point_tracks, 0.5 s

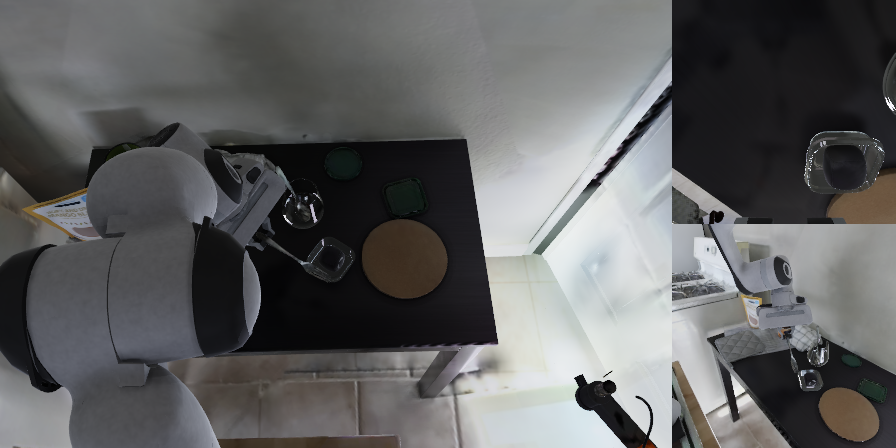R -137 27 1063, 48 57 67, 53 -79 31, 13. Camera 1126, 0 -44 -90
0: (225.2, 199.9, 0.983)
1: (258.7, 245.2, 1.058)
2: (268.6, 231.1, 1.068)

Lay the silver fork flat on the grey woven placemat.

0: (212.4, 238.0, 1.030)
1: (256.9, 274.8, 1.092)
2: (261.7, 265.9, 1.099)
